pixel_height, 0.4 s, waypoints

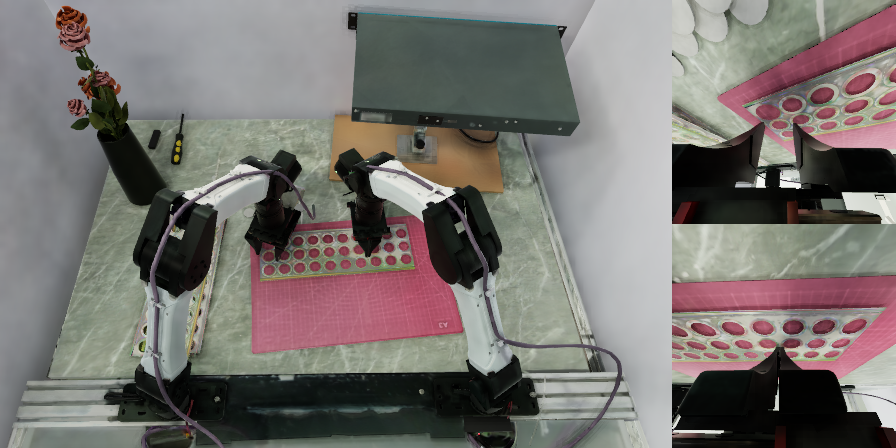R 88 932 499, 1 100 -1, 100 -1 9, 0. L -140 932 492, 1 100 1, 94 0 -34, 44. Camera 949, 1 85 52, 100 -1 0

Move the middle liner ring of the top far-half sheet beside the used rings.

R368251014499500500500 L269254013497499502476
